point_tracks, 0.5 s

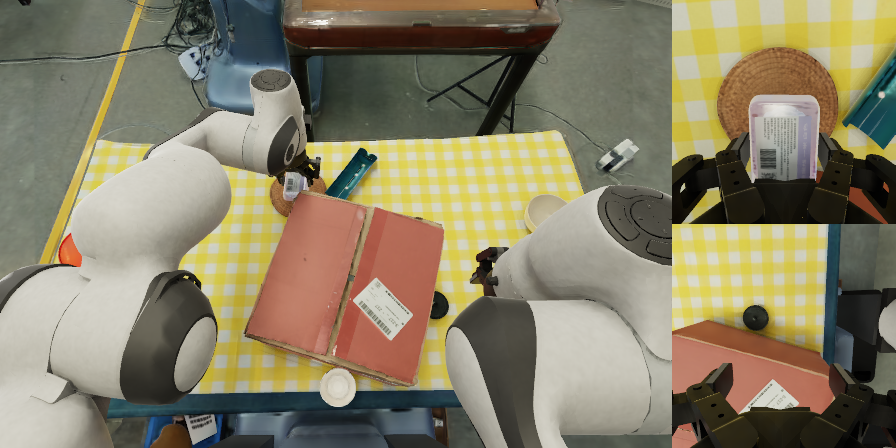R 222 132 547, 1 41 91, -2 91 -41, 85. L -101 -110 910, 3 42 91, 100 4 -5, 58. Camera 876, -1 -40 -91
0: (516.8, 291.9, 0.437)
1: (476.5, 276.9, 0.568)
2: (486.8, 346.6, 0.525)
10: (289.2, 152.3, 0.801)
11: (311.4, 181.2, 0.908)
12: (281.0, 180.2, 0.912)

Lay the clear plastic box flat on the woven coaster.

10: (289.8, 155.3, 0.825)
11: (302.6, 182.2, 0.934)
12: (288.2, 181.6, 0.935)
